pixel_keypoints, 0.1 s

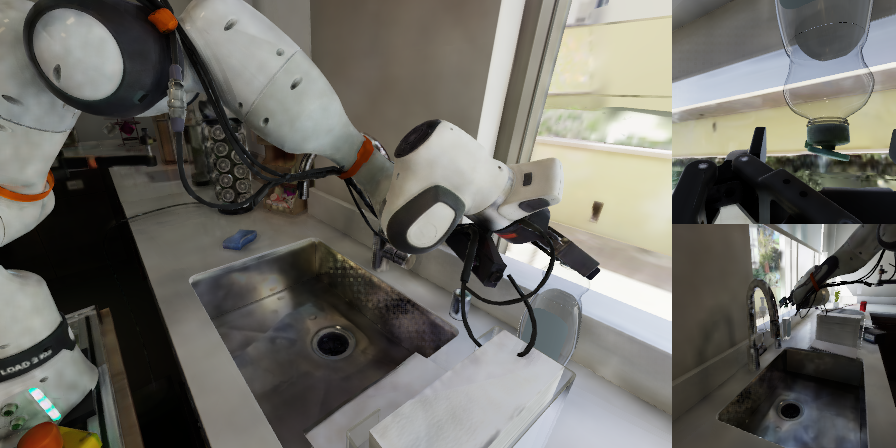R 384 58 505, 82 50 29, -7 -40 91, 89. Camera 475, 0 -91 -41

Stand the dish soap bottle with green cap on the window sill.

R687498500751570540719538466
